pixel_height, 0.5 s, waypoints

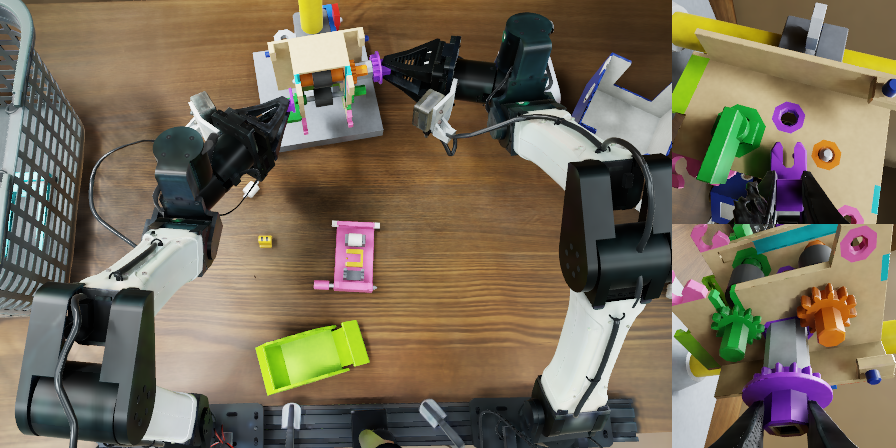R 79 721 454, -96 12 24, -6 -97 24, 23. L -80 713 385, 58 17 79, -5 -97 24, 11. Camera 903, 0 96 29, 100 0 0

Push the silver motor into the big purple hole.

R383070180499500500477 L280109190500500500489
